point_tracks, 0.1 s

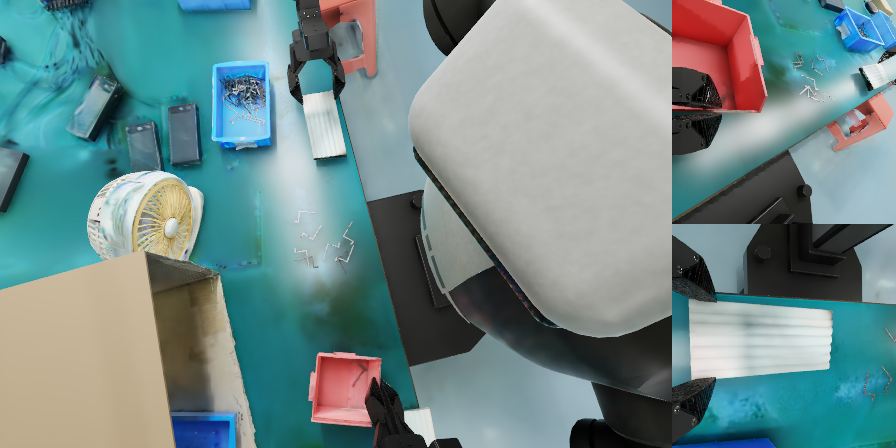R -42 -298 917, 7 66 75, -98 18 -7, 73. L 79 313 744, -22 -57 79, 92 15 36, 3. Camera 872, 0 -20 -98
0: (313.1, 51.8, 0.828)
1: (337.7, 98.3, 0.920)
2: (299.9, 104.4, 0.914)
10: (397.5, 446.1, 0.649)
11: (381.3, 383.0, 0.748)
12: (371.2, 383.0, 0.740)

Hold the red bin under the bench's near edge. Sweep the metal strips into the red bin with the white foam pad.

0: (314.5, 57.5, 0.820)
1: (333.5, 105.1, 0.912)
2: (304.8, 108.9, 0.907)
10: (415.7, 429.8, 0.654)
11: (395.2, 369.6, 0.753)
12: (386.4, 369.9, 0.746)
